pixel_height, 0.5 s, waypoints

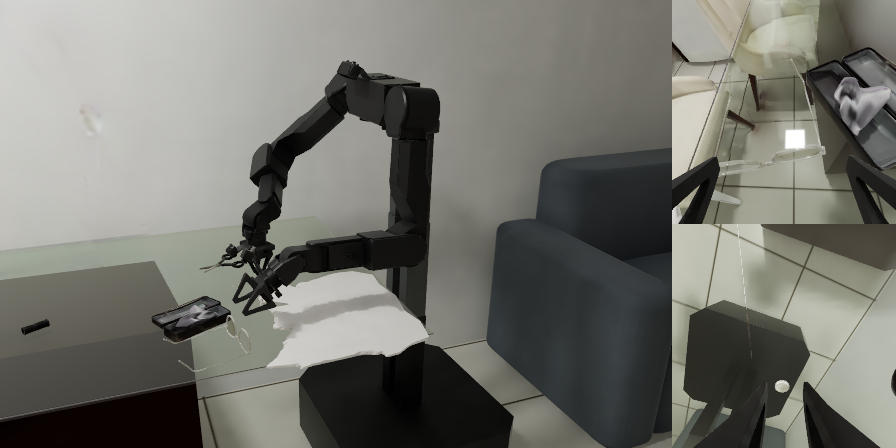R -240 791 1752, 1 100 -1, -67 1 74, 27. L -233 715 1377, -74 55 -40, -38 15 91, 99. Base. Camera 805, 0 34 94, 100 0 0

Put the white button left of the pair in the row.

R258271012501501501473 B500500500
